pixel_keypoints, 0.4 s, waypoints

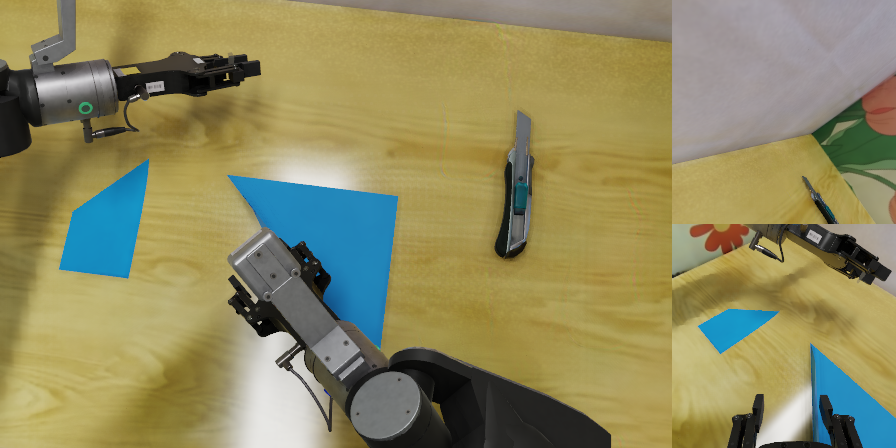R -73 46 868, -48 -43 76, 78 -61 15, 52. L -103 -171 925, 92 -20 35, 40 39 -83, 35. Camera 981, 0 -25 -97

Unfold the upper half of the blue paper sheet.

R444696517357650513425570521 L296289500415275498397255502
